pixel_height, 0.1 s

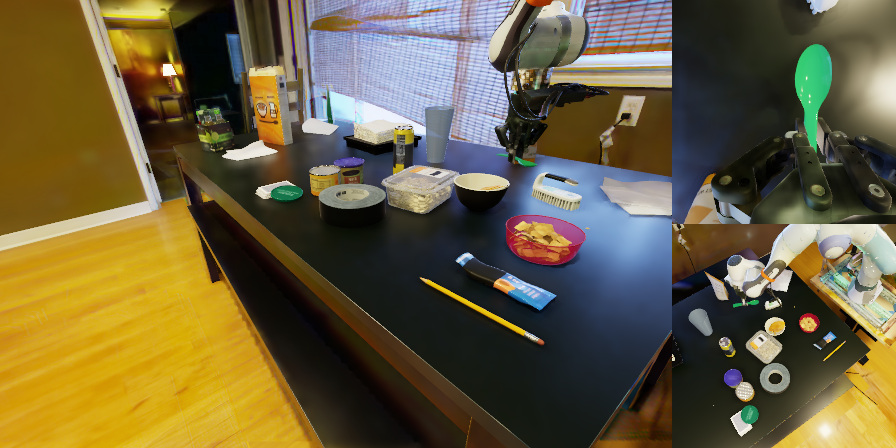R 471 259 866, 1 100 0, -99 1 -11, 16. Camera 324, -3 45 89, 100 6 0

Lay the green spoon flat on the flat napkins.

R533151086500499501484
